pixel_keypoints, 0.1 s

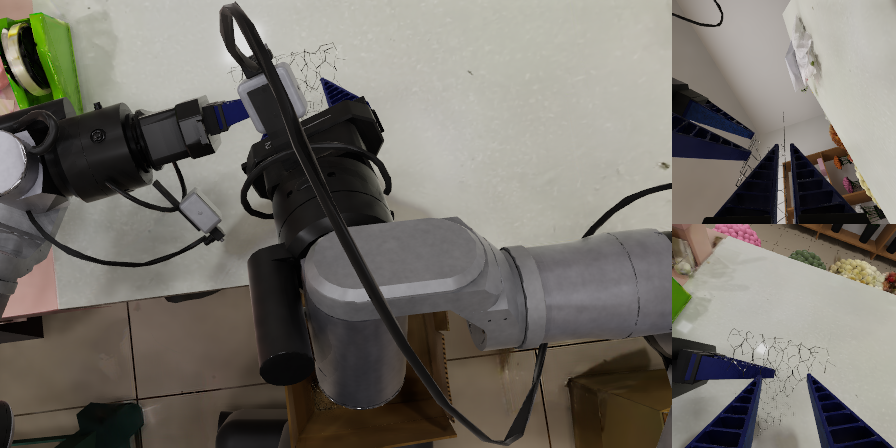R -33 -125 656, -21 -69 69, 90 -41 -15, 46. L -53 -130 697, 97 -25 5, -11 -22 97, 14. Camera 849, 2 -9 -100

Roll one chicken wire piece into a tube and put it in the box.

R486424496454313492471299502 L338356500449314490451315509
